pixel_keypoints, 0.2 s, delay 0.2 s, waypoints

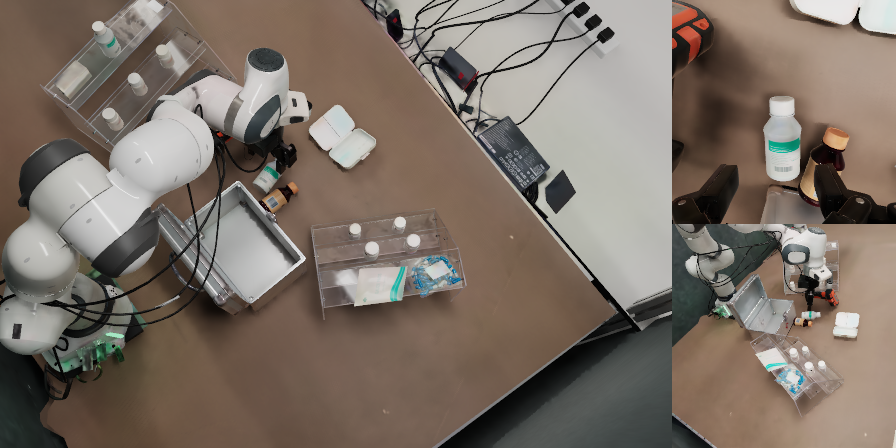R -166 -151 1514, -10 44 89, 82 54 -17, 62. Camera 1493, 0 -30 -95

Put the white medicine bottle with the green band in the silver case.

R434369515419396514448424513
